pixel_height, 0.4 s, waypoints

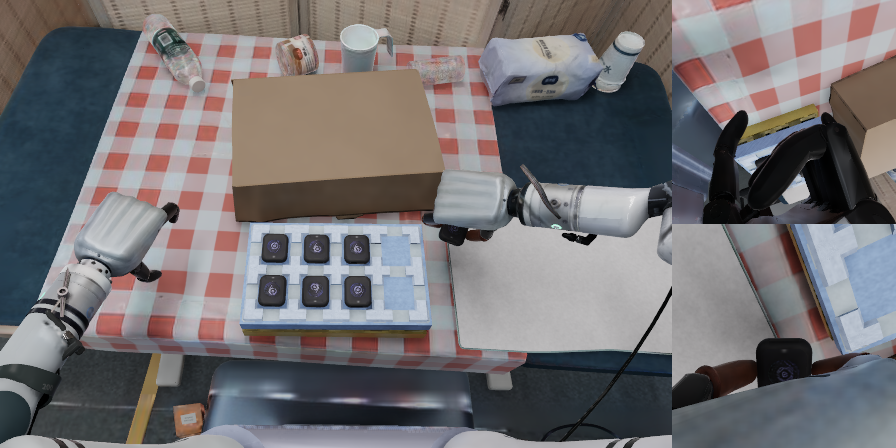R 204 638 362, 0 100 0, -91 0 41, 39, tips -5 90 127, -14 123 156, -17 76 90, -33 82 79, -47 83 64. L -244 616 314, 45 88 16, 20 -27 94, 74, tips 30 82 134, 44 144 144, 33 86 79, 49 84 69, 60 88 52. Camera 723, 2 87 50, 100 -2 0

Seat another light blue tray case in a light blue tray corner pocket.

R421264095500468500480t500500500m500500500 L162246107500500500499t500500500i500501500
